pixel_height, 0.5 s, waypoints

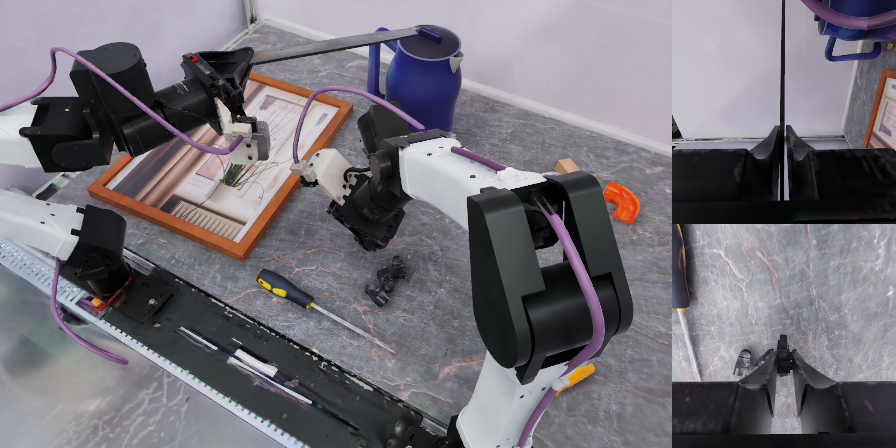R 48 645 482, -35 89 29, 44 -12 89, 16. L -116 399 594, 79 0 62, 0 100 0, 5. Camera 716, 0 78 62, 100 0 0

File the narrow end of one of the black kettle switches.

R380201132542531521484 L252061319500500500495
